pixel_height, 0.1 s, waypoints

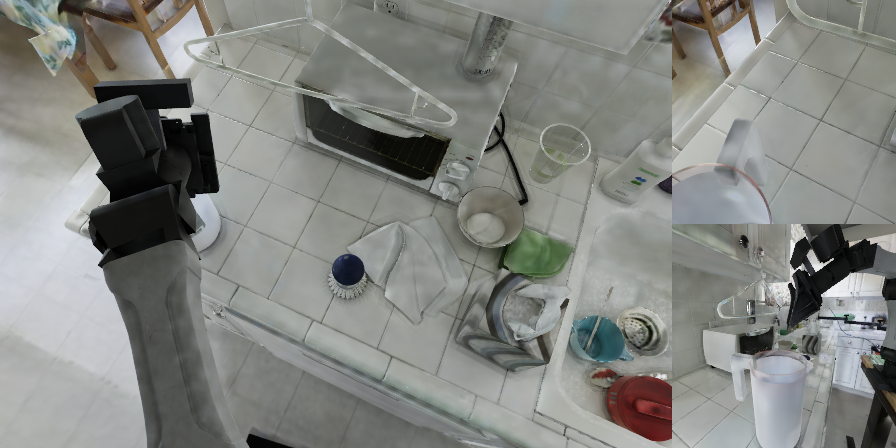R -218 522 318, -15 58 80, 99 9 12, 55. Camera 800, -1 91 41, 100 1 0

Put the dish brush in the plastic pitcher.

R247212242489511496518
